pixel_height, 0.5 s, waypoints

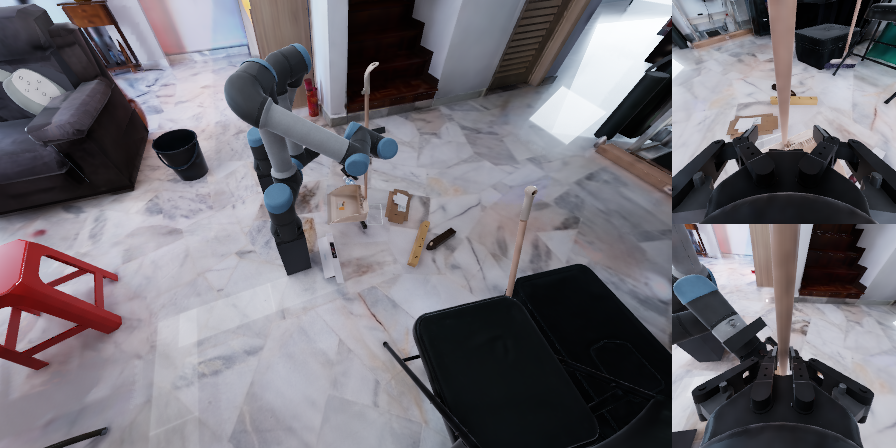R 134 669 988, -15 55 82, 97 -8 23, 17. L 110 835 1013, 72 64 -25, -37 5 -93, 85. Camera 1227, -1 78 62, 100 2 0

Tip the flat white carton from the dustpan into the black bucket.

R367148558500500500484 L364177369501499499469
